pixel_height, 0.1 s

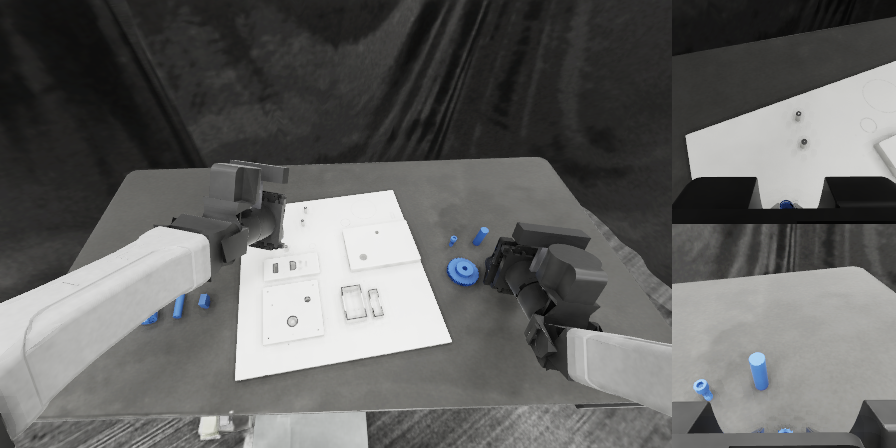R 322 520 287, 16 42 89, 98 0 -18, 36. L -130 477 338, 17 67 72, 97 -1 -23, 10. Camera 544, -2 79 61, 100 2 0

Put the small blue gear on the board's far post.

R498265024500500500499 L282243050498502501490
